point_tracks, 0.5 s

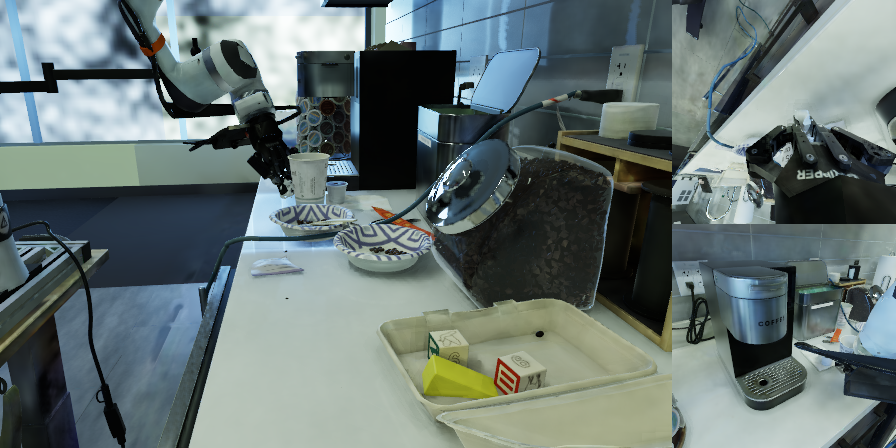R -110 -82 1070, 38 92 -6, 67 -23 71, 21. Camera 286, -1 -95 -30
0: (266.6, 138.5, 1.078)
1: (279.9, 189.0, 1.056)
2: (293.4, 185.9, 1.084)

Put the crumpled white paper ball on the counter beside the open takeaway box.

0: (238.0, 108.1, 1.013)
1: (255.6, 160.5, 0.998)
2: (263.1, 159.2, 1.012)
